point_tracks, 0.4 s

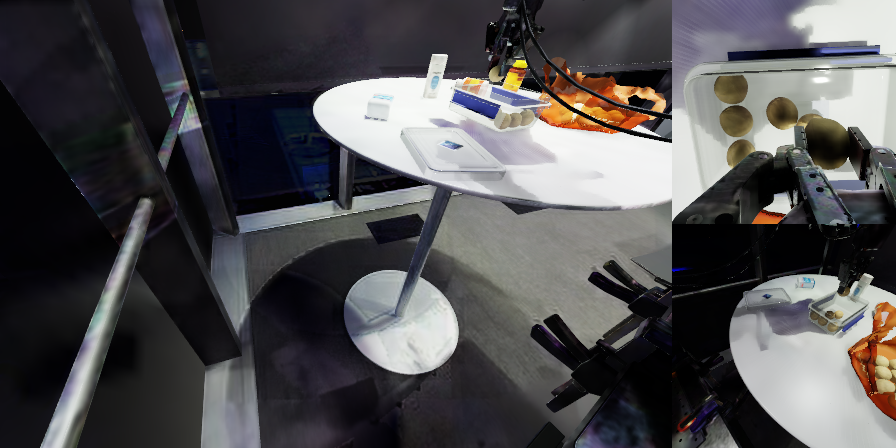R 398 -379 658, -5 78 62, -33 -60 73, 35. Camera 226, 4 -77 -64
0: (521.5, 6.8, 0.583)
1: (507.0, 71.7, 0.638)
2: (489.8, 67.6, 0.677)

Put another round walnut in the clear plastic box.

0: (511.8, 29.4, 0.608)
1: (493.4, 88.2, 0.678)
2: (487.2, 86.2, 0.692)
